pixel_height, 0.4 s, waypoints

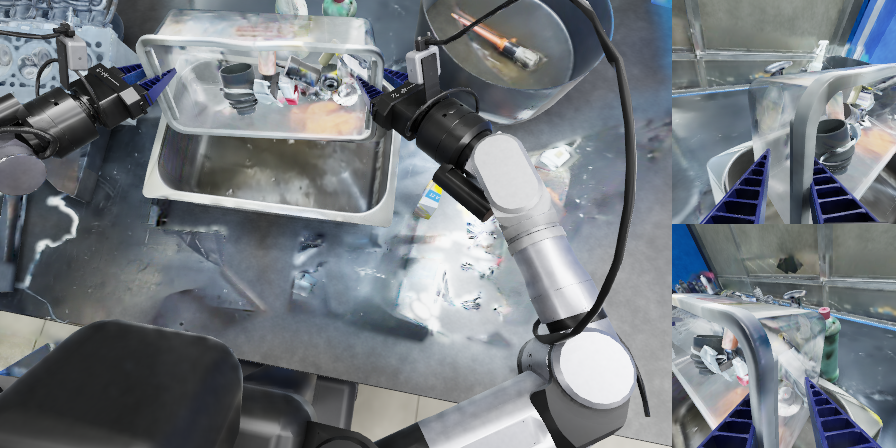R 48 601 414, -61 23 76, 79 19 58, 41. L -307 599 431, 66 22 72, 75 -20 -63, 34. Camera 874, -2 97 24, 100 2 0

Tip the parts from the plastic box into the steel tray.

R370072276532500499459 L167066276532501500466
